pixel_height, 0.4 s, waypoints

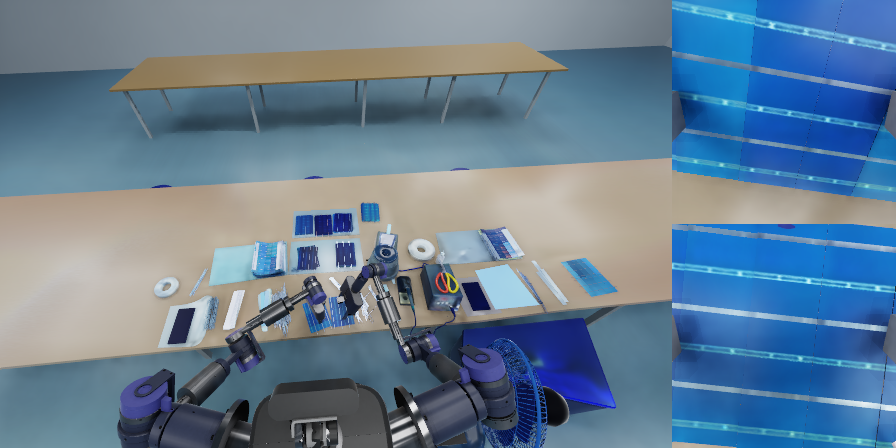R 6 1301 609, -36 93 -11, -26 1 97, 90. L -122 1300 584, 0 100 1, 50 1 -86, 90. Camera 1320, -1 74 67, 100 2 0

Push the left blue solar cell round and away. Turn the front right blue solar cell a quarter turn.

R342309016500500500499 L316314018500500499500
